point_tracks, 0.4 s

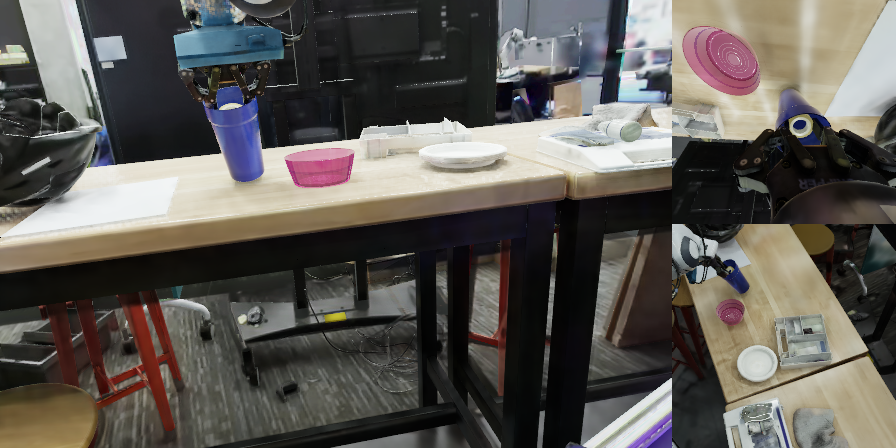R -174 -188 750, -4 64 77, -97 17 -19, 45. Camera 173, -8 -95 -32
0: (221.3, 43.7, 0.658)
1: (251.7, 109.4, 0.757)
2: (212.4, 114.0, 0.744)

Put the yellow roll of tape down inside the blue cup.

0: (238.9, 68.0, 0.612)
1: (251.9, 123.6, 0.721)
2: (236.1, 125.2, 0.716)
